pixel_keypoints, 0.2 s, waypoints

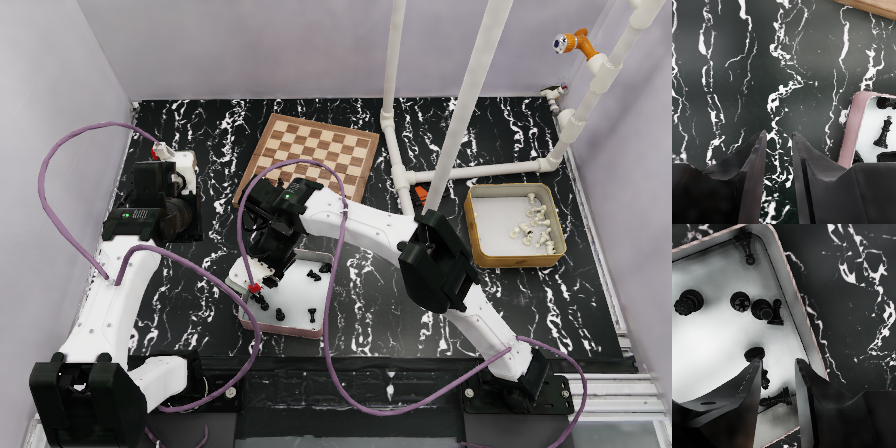R -146 100 973, -46 72 52, -84 -55 2, 25. L -275 6 931, 0 -15 99, 100 -1 0, 18. Camera 969, -1 -51 -86

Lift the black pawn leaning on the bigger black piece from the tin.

R447520521436594519415574521 L336521500366505500348505500
